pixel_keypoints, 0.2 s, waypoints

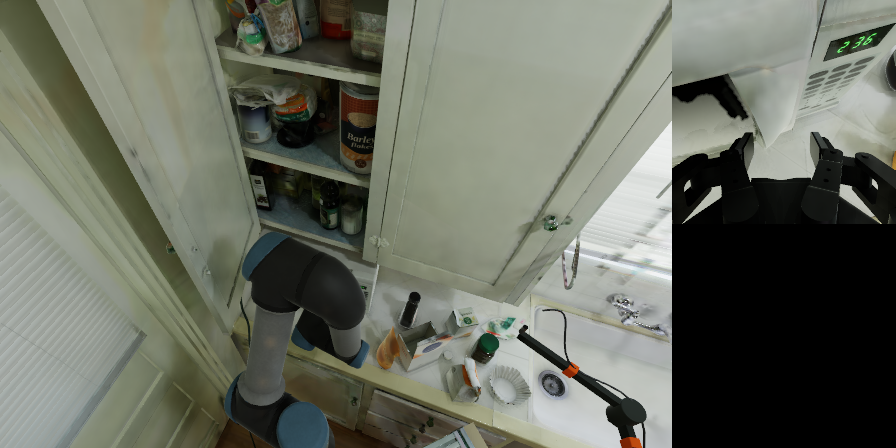R 19 281 1310, 22 27 94, 86 40 -32, 50. Camera 1322, 1 -65 -76

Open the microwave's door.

R491627481495624480508639479
